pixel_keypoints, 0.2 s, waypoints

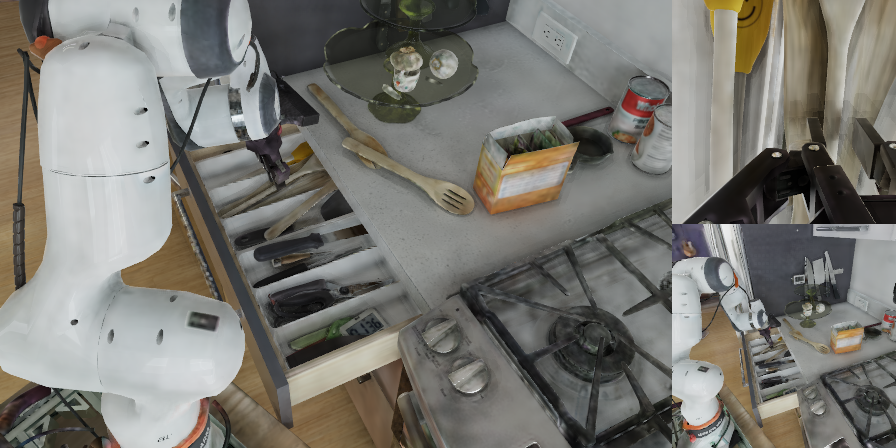R -126 -94 1229, 13 60 79, 54 63 -56, 24. Camera 762, 1 -66 -75

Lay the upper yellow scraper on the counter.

R426358489434411492445432488
